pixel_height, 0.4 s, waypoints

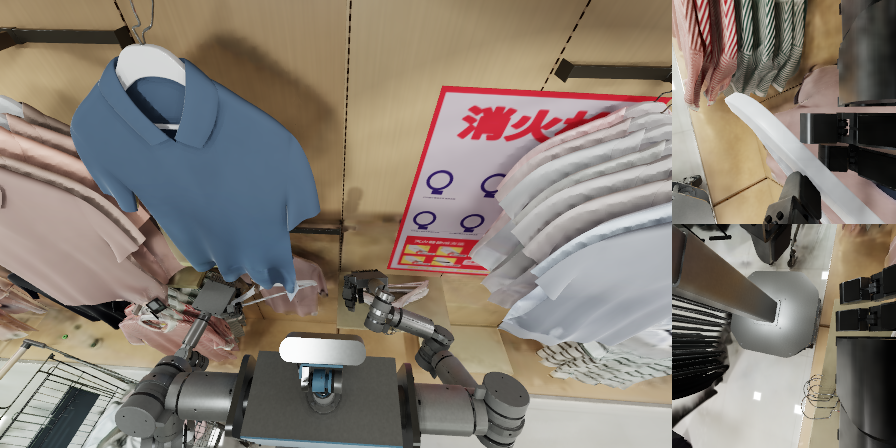R 88 1073 508, -10 76 -65, -60 -56 -57, 71, tips -106 -36 152, -143 -111 151, -120 -131 152, -51 -80 42, -35 -101 41. L -437 1137 551, 3 99 16, -40 -13 90, 8, tips -113 66 133, -111 90 132, -74 88 118, -47 84 39, -29 104 39. Camera 1387, 0 75 66, 100 0 0

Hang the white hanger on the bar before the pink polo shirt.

R356304315500500500498i500500500m500500500r500500500l500500500 L237303235500500499498t500499500i500500501m500500500r500500499l500500500
